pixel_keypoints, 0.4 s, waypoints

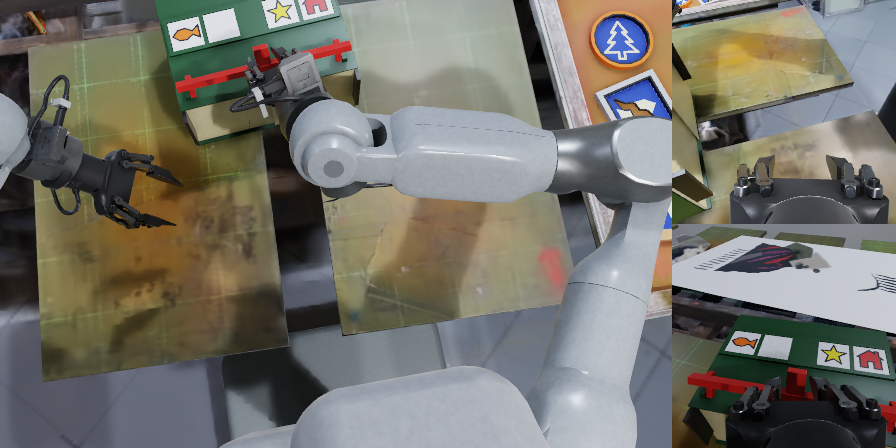R -108 -246 1027, -35 -51 78, 89 -44 12, 35. L -239 -30 1030, 64 26 72, -14 96 -23, 60. Camera 1153, 0 -24 -97

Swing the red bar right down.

R451295502411262502443241501 L267432500333511500344430500
